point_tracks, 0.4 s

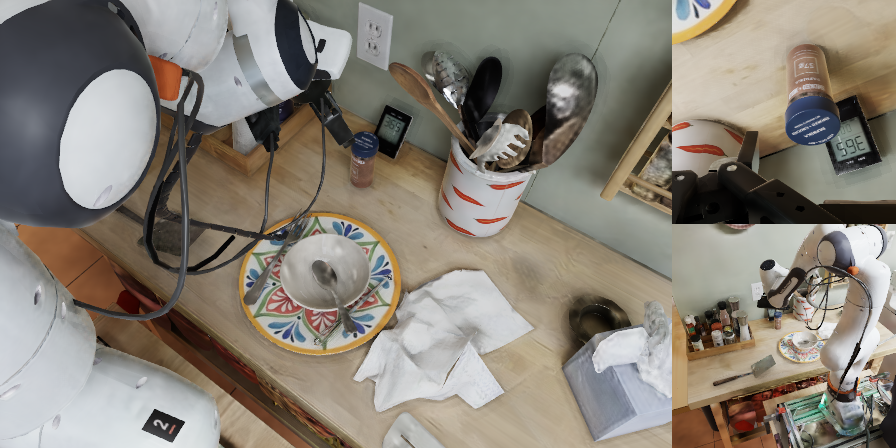R 4 -163 908, 37 38 85, -40 -76 51, 88. Camera 821, 1 -57 -82
0: (308.3, 81.5, 0.806)
1: (352.1, 147.8, 0.880)
2: (325.4, 103.8, 0.936)

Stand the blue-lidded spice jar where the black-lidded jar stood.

0: (308.3, 82.4, 0.807)
1: (350.7, 149.5, 0.881)
2: (323.1, 106.6, 0.937)
